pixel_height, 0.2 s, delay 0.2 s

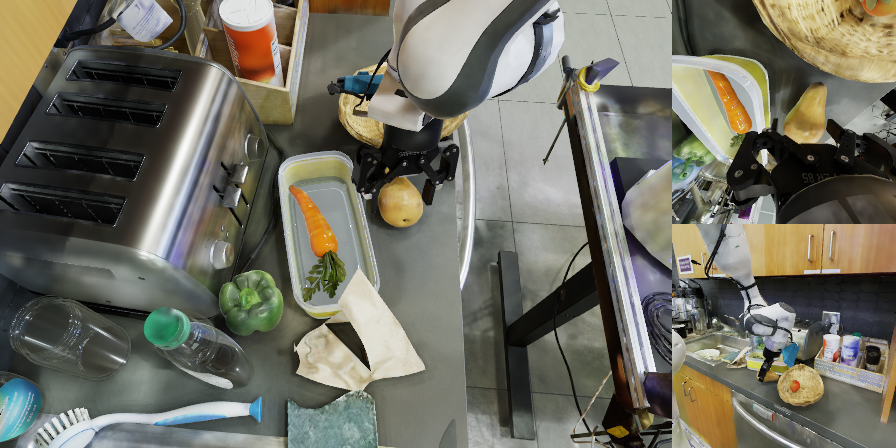R 92 577 328, -5 93 -37, 96 15 23, 85. Camera 609, 0 89 46, 100 0 0

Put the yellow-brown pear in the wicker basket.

R399207032500500500460
